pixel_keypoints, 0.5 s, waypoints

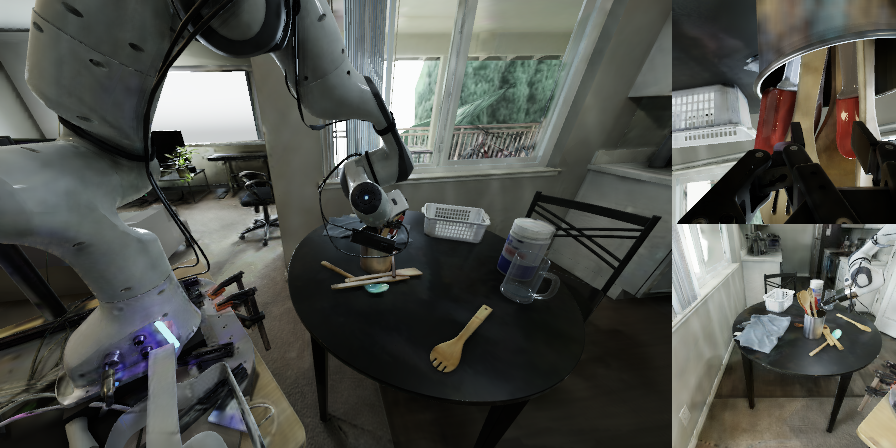R 174 0 797, 31 17 93, -90 -27 35, 40. Camera 579, -3 -89 -46

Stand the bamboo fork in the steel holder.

R588552322599577319577561346
